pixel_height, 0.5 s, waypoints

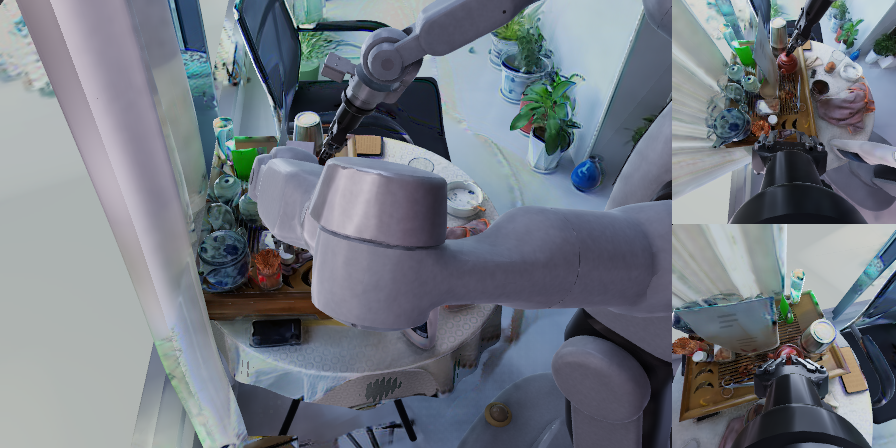R -30 840 952, -41 91 10, 23 0 97, 12. L -51 805 672, 3 93 37, 100 0 -8, 45. Camera 974, 0 74 68, 100 0 0

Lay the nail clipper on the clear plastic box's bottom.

R321160134500500500517 L306253169500500500494
